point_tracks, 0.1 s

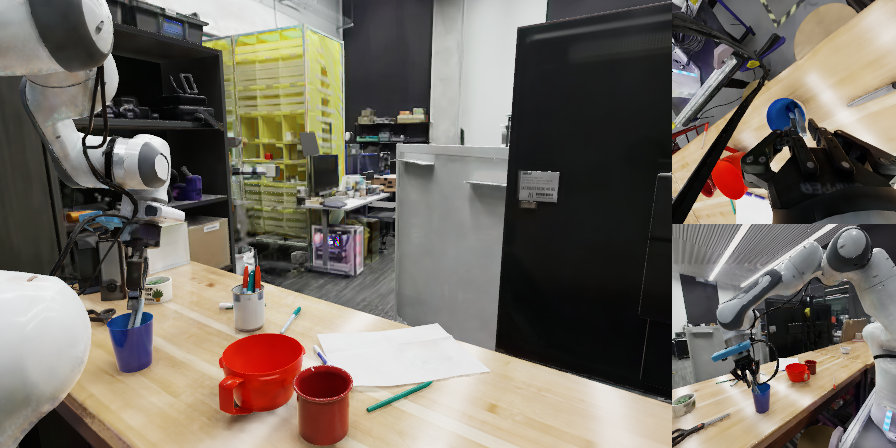R -409 161 832, -4 99 -16, -33 14 93, 24. Camera 442, -1 -98 -21
0: (140.6, 244.5, 0.851)
1: (132.5, 303.9, 0.812)
2: (135.4, 303.1, 0.852)

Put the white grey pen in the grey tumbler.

0: (141.5, 245.0, 0.854)
1: (134.2, 304.1, 0.825)
2: (135.5, 303.7, 0.844)
